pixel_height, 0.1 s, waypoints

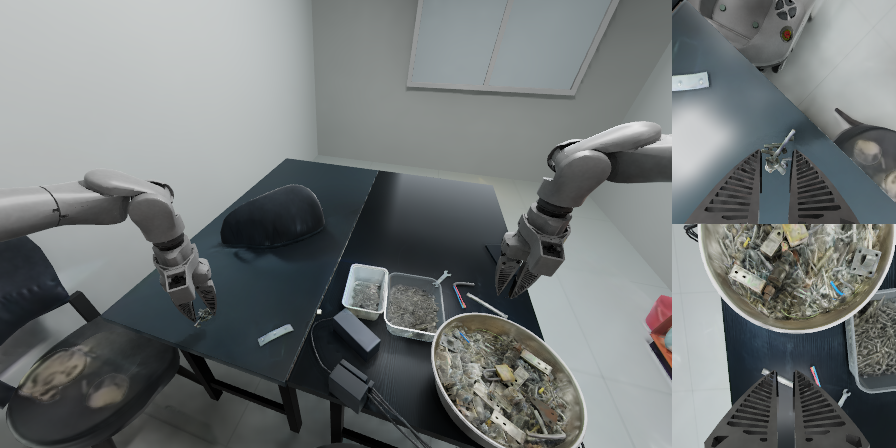R 424 532 447, 0 100 0, -94 -1 34, 20. L -347 607 436, 0 100 0, -90 0 -43, 38. Base. Camera 669, 0 59 81, 100 0 0

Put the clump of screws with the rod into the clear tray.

R506291138500500500501 L243297065514537494491 B500500499
